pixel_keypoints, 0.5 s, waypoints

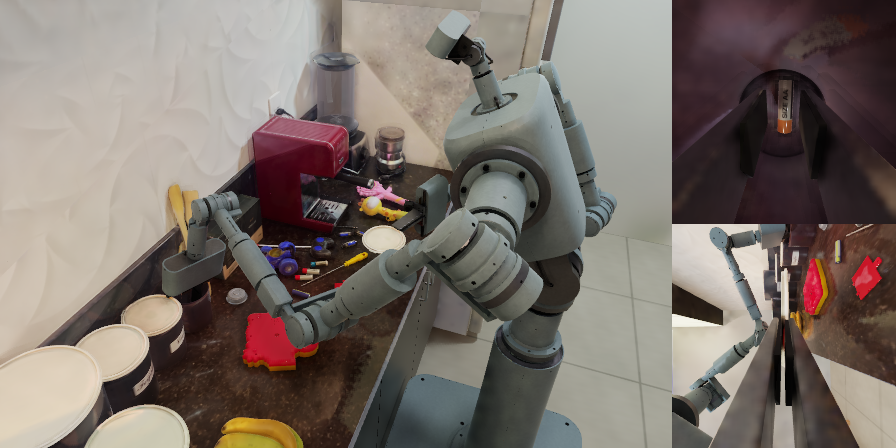R 167 8 1384, -73 45 -52, 5 79 61, 2. L -365 200 1311, -24 75 62, 66 -35 67, 25. Camera 948, 0 -83 -56

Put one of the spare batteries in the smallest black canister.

R591476500563502502562507498 L360552480363599479350609483
